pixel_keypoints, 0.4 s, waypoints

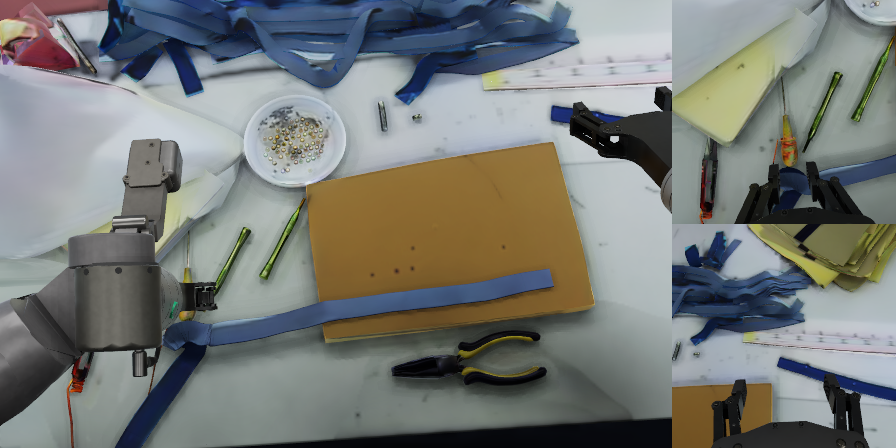R 265 -109 775, -13 -54 83, 98 -18 4, 72. L -154 73 821, 0 9 100, 100 -3 0, 26. Camera 856, 0 -34 -94

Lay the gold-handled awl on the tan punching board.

L324568550367603539326606538
